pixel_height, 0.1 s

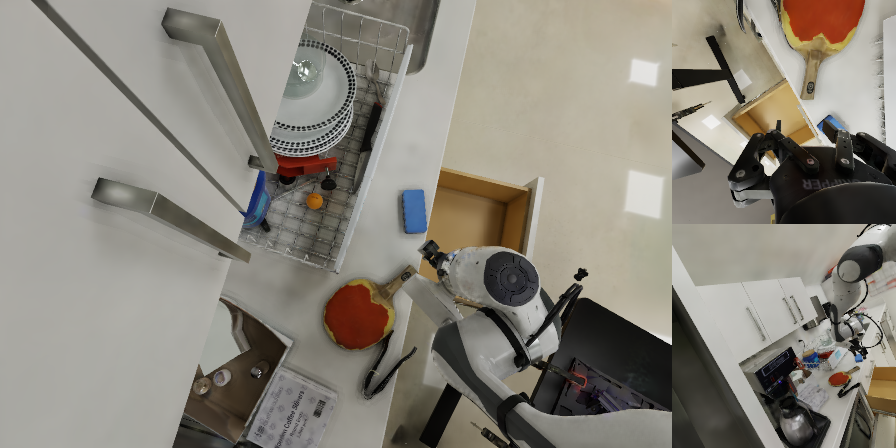R 225 842 74, 0 99 12, -69 -8 72, 74. Camera 938, 0 98 20, 100 0 0

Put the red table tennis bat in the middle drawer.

R415276097499509492501
